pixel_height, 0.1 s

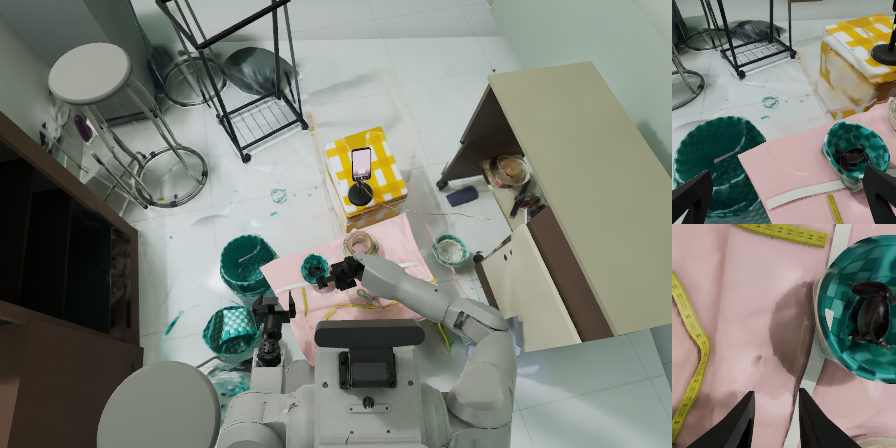R -9 1416 394, -32 95 -4, -36 -9 93, 27. L -210 1268 312, -2 36 93, 100 3 1, 89. Camera 1511, -1 91 41, 100 1 0

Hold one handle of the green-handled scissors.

R344282091500500497502 L276294242500500500499
